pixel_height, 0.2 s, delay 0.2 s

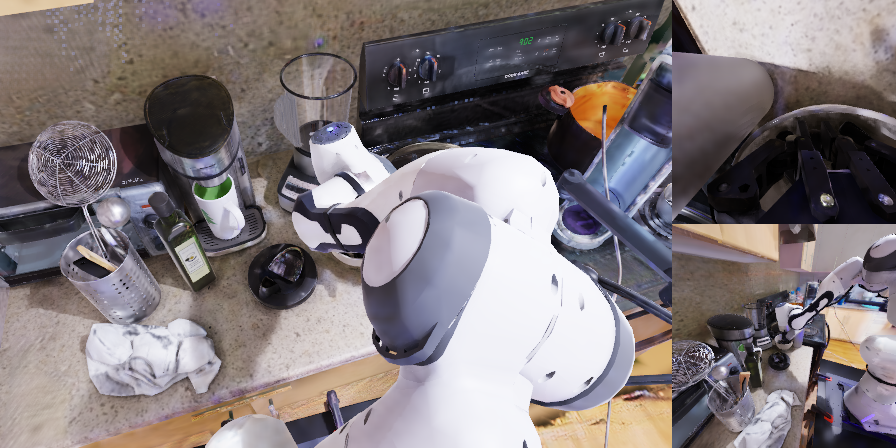R 56 804 508, 20 98 -7, -96 21 19, 19. Camera 832, 0 80 60, 100 0 0

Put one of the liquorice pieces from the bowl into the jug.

R362256025500500501499
